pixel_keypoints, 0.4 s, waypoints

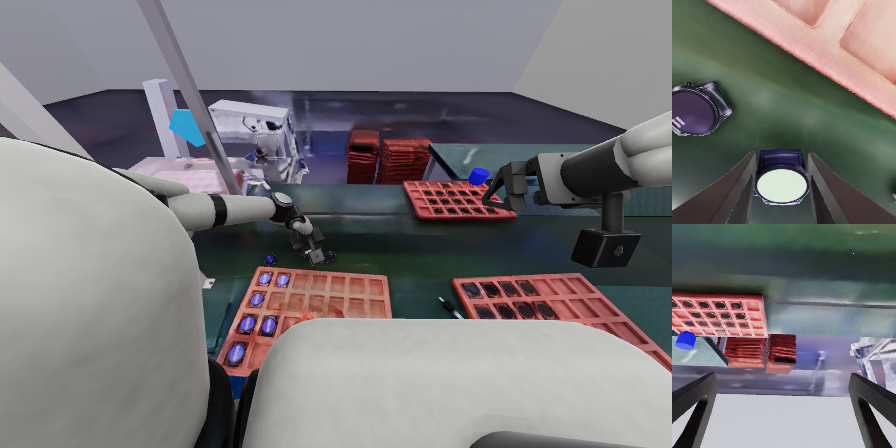R 303 -43 319, -1 17 98, -100 3 -1, 89. L -97 105 682, -1 70 71, -90 31 -31, 36. Base. Camera 598, 1 -70 -71

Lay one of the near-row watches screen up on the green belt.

R782412500710461500645464500 L471515517468551517480544512 B500500500
